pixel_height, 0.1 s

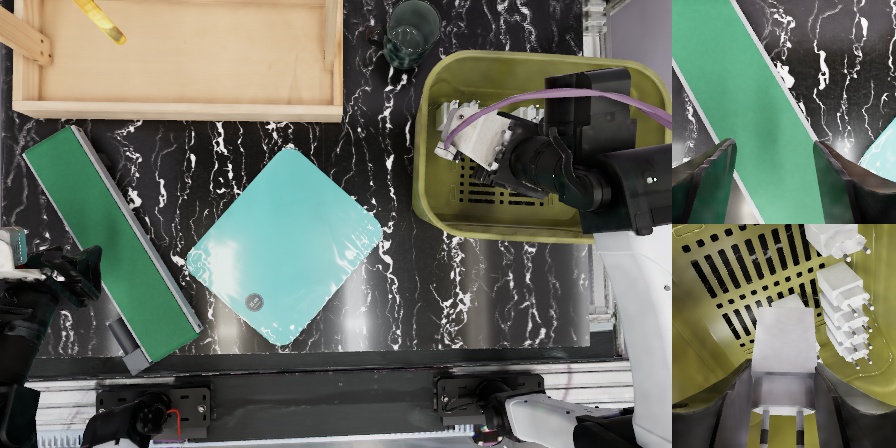R 286 549 102, -2 95 30, 27 -29 92, 36. L -354 572 -31, -2 59 81, 100 0 2, 51. Camera 741, 4 100 1, 100 -4 0

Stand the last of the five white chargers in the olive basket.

R529146178497490498489 L074251169500500500499
